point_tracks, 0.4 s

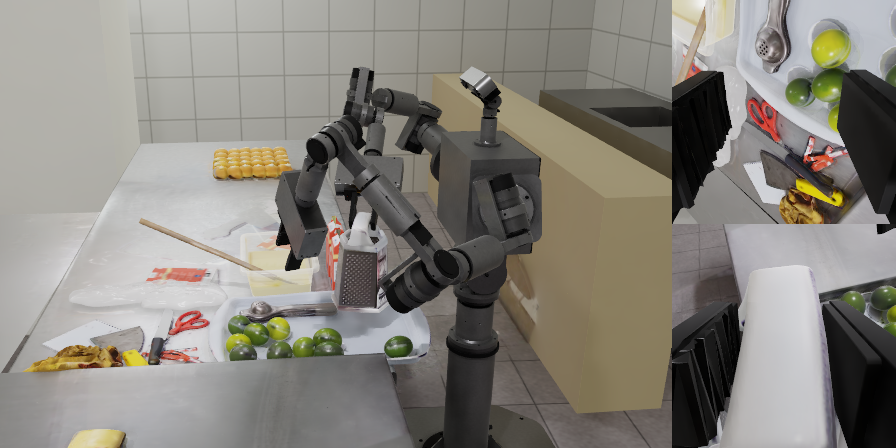R 56 -6 1562, -14 81 -57, -98 -6 16, 36. L -93 55 1451, -23 61 76, 32 79 -53, 51. Camera 774, 0 -94 -34
0: (369.5, 176.9, 1.629)
1: (376.1, 221.9, 1.557)
2: (349.7, 220.4, 1.566)
10: (300.3, 214.3, 1.360)
11: (293.8, 266.9, 1.432)
12: (283.3, 237.8, 1.470)

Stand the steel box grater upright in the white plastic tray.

0: (373.8, 179.9, 1.627)
1: (372.5, 224.8, 1.558)
2: (363.0, 224.3, 1.561)
10: (300.3, 214.3, 1.360)
11: (293.7, 266.6, 1.433)
12: (283.4, 237.9, 1.469)
